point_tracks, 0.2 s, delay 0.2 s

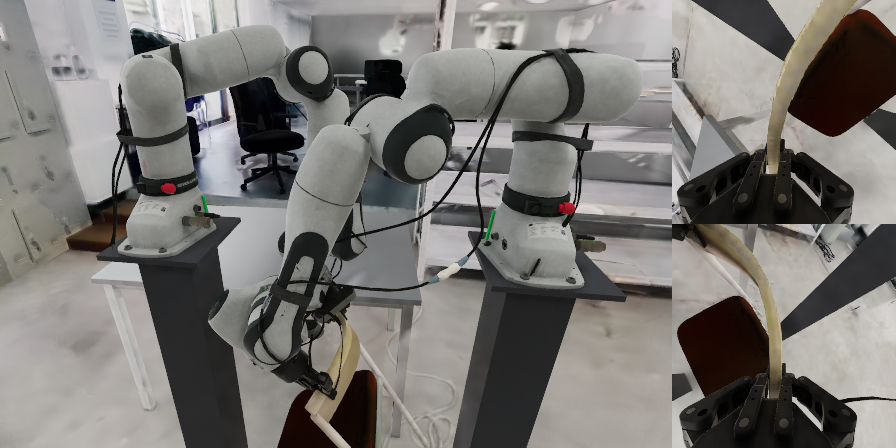R -17 397 856, 62 68 40, 67 -18 -73, 17. L 15 283 1092, 37 71 60, -78 59 -22, 18. Camera 1476, 0 -91 -42
0: (294.9, 366.6, 0.808)
1: (323.7, 392.0, 0.869)
2: (334.0, 394.5, 0.843)
10: (325.7, 294.8, 1.019)
11: (336.1, 322.7, 1.088)
12: (346.0, 314.5, 1.096)

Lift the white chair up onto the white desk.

0: (292.1, 368.8, 0.754)
1: (324.0, 396.3, 0.812)
2: (330.2, 397.8, 0.798)
10: (319.7, 290.6, 0.970)
11: (332.5, 317.6, 1.042)
12: (337.9, 313.0, 1.047)
